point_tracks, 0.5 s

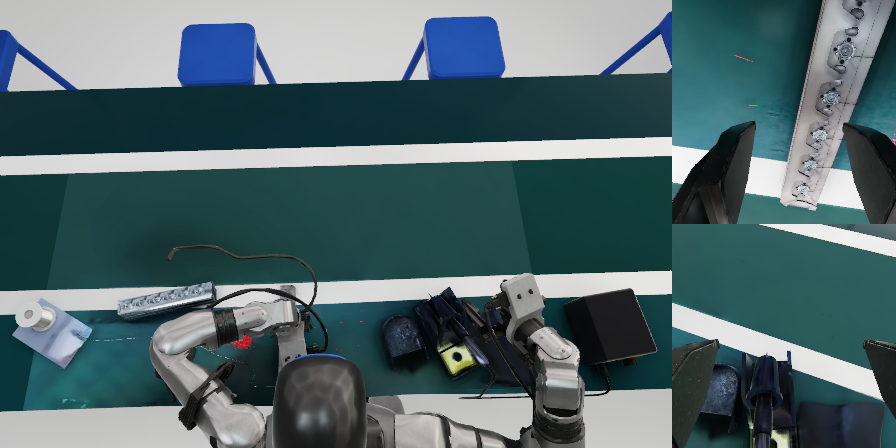R 261 121 830, -35 -45 82, 92 -35 20, 82. L -88 225 1016, 4 37 93, -98 17 -3, 49. Camera 1075, -1 -36 -93
0: (534.5, 338.0, 0.731)
1: (461.4, 304.7, 0.820)
2: (511.5, 282.5, 0.840)
10: (286.6, 319.7, 0.904)
11: (278.3, 332.8, 1.015)
12: (310.4, 326.9, 1.017)

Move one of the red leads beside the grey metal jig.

10: (304.5, 319.3, 0.907)
11: (314.0, 341.1, 1.008)
12: (327.3, 329.2, 1.013)
